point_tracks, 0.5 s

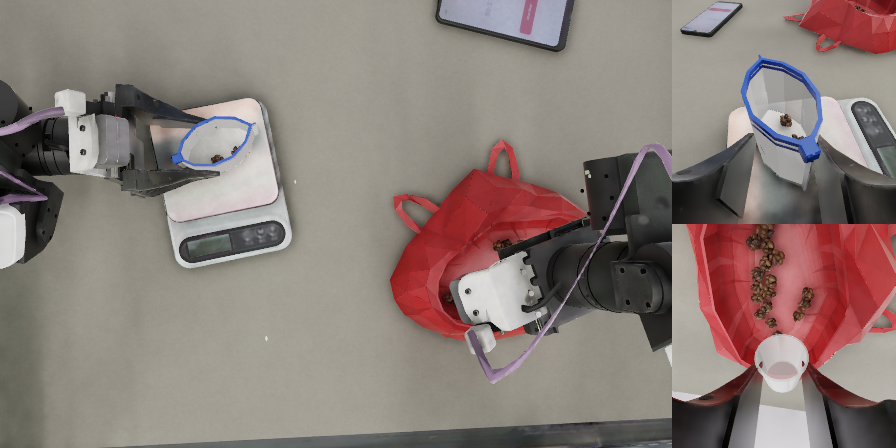R 233 42 636, -20 7 98, -33 -94 0, 34. L -141 -82 641, 99 -4 12, 4 100 -2, 49. Camera 706, 9 -2 -100
0: (629.5, 262.1, 0.519)
1: (561.4, 286.7, 0.636)
2: (544.7, 238.8, 0.636)
10: (90.1, 151.1, 0.627)
11: (206.9, 180.5, 0.640)
12: (204.6, 116.6, 0.642)

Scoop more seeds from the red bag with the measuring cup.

0: (574.5, 274.2, 0.549)
1: (544.7, 280.0, 0.669)
2: (530.2, 243.6, 0.668)
10: (90.1, 151.1, 0.627)
11: (206.8, 178.2, 0.640)
12: (204.6, 118.7, 0.642)
